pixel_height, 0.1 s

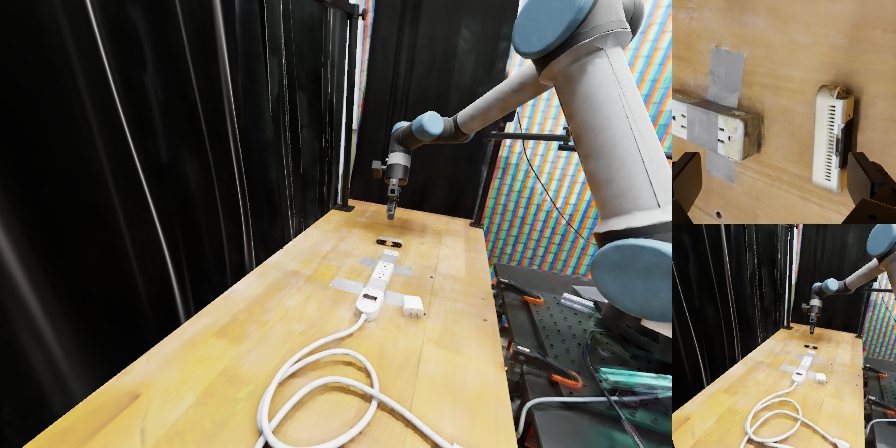R 186 316 822, -15 84 -53, 23 55 80, 77. Camera 423, 2 40 92, 100 -4 0

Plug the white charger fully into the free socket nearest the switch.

R391209125505501499501
